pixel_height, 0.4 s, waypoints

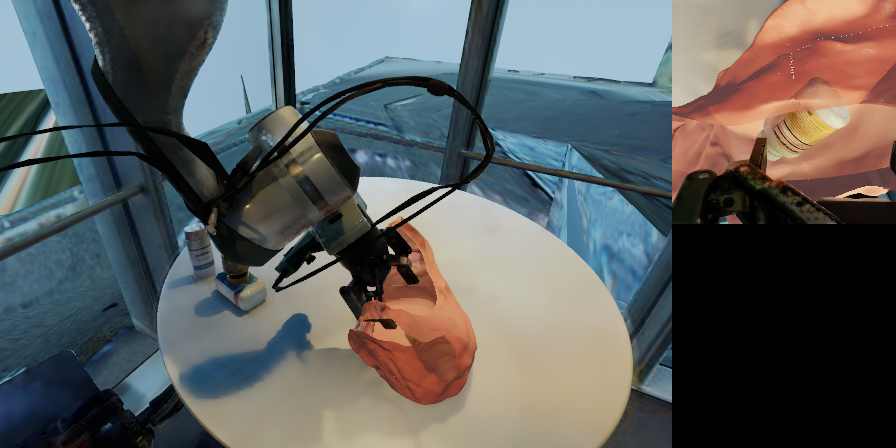R 112 432 450, 59 80 -13, 48 -22 85, 88. Camera 525, 1 53 85, 100 -1 0

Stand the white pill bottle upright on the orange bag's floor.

R430344026510516501500
